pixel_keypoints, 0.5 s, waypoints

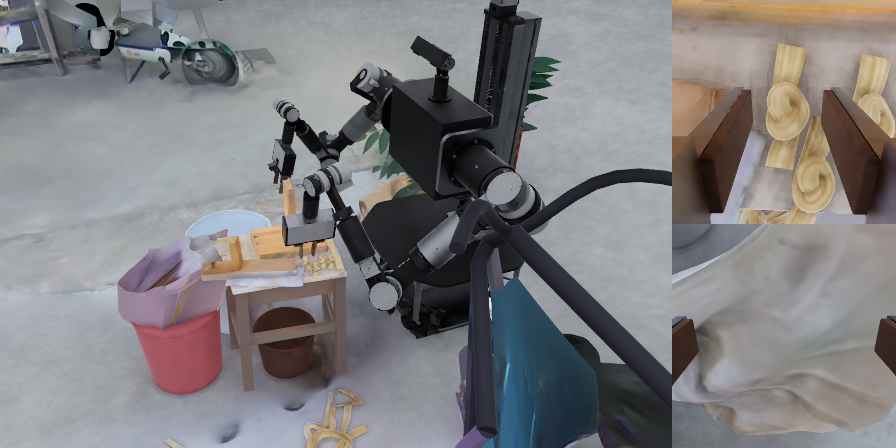R -223 -150 2299, -21 86 46, -34 -51 79, 74. L -85 85 1721, -9 62 78, 96 -16 23, 29. Camera 1529, 0 -83 -56

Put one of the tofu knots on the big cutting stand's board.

L473513509478548508465551509
